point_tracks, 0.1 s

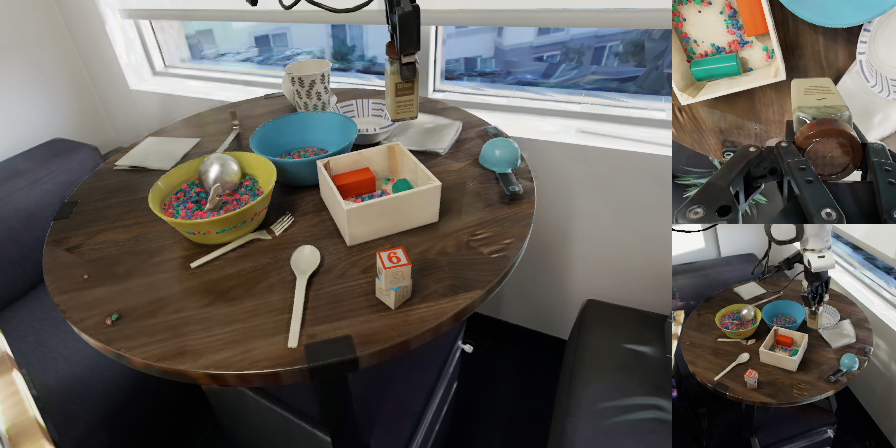R 97 -222 592, 19 75 63, -4 -64 77, 44. Camera 362, -10 -79 -61
0: (397.0, -31.4, 0.516)
1: (409.2, 74.0, 0.567)
2: (401.6, 58.1, 0.616)

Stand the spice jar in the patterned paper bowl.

0: (385.9, -42.4, 0.536)
1: (396.3, 56.5, 0.599)
2: (394.5, 51.7, 0.617)
